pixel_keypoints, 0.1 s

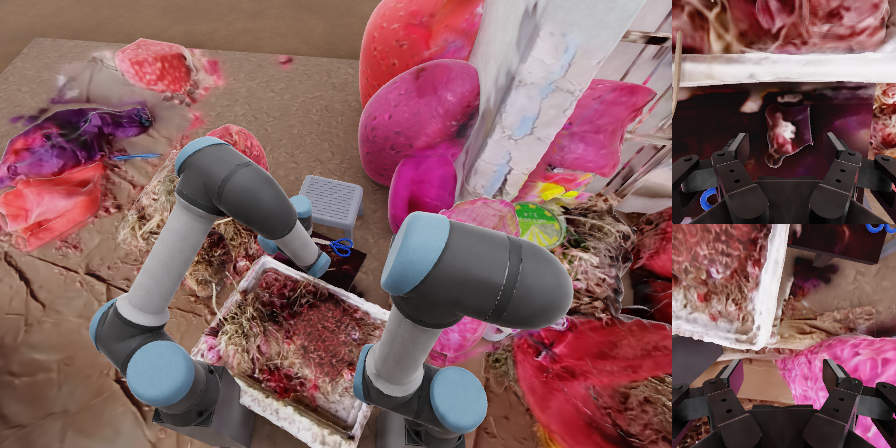R 211 167 1150, -5 56 83, 26 -79 55, 70. L -123 112 1407, -4 58 81, -89 -39 23, 67. Camera 1630, 3 -57 -82

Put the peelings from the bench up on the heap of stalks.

R579555500568606498573562502 L465534541455550539478566538
